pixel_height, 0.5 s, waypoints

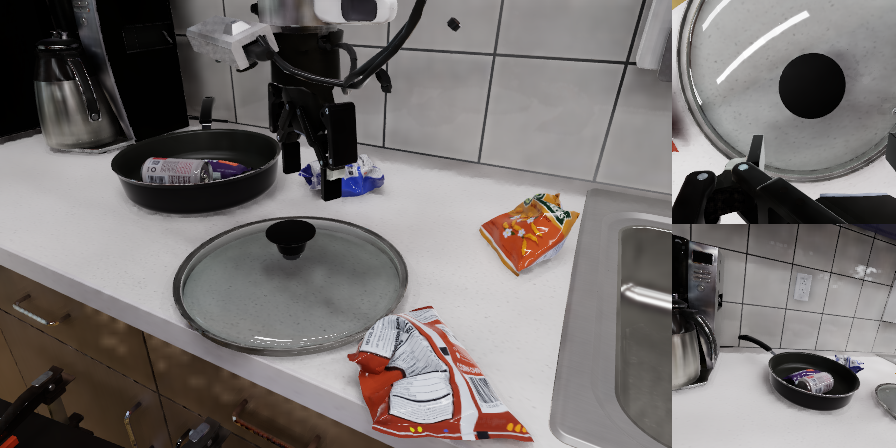R -31 208 481, 0 100 -2, -53 1 85, 87. Camera 323, 0 47 88, 100 1 0

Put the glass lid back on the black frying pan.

R290226073502501500499
